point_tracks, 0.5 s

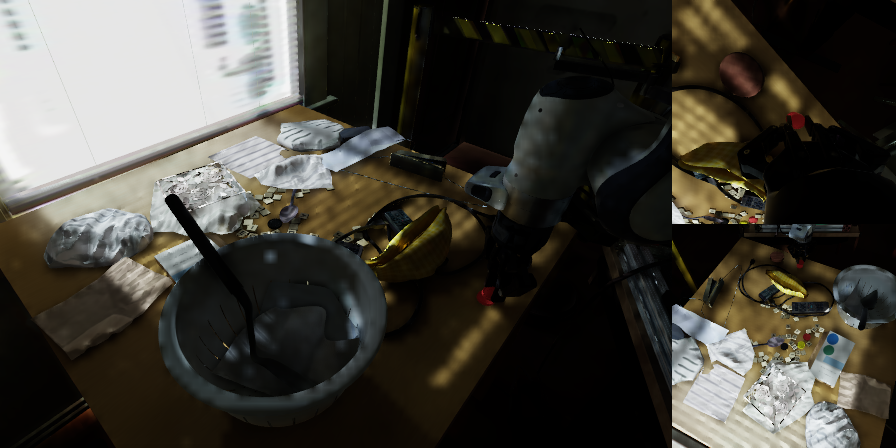R 267 109 664, -1 77 64, 6 64 -76, 29. Camera 534, 2 -77 -64
0: (517.5, 235.3, 0.587)
1: (490.1, 277.7, 0.683)
2: (500.9, 300.3, 0.645)

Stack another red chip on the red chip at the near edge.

0: (512.8, 239.3, 0.598)
1: (489.3, 287.1, 0.682)
2: (493.6, 296.2, 0.667)
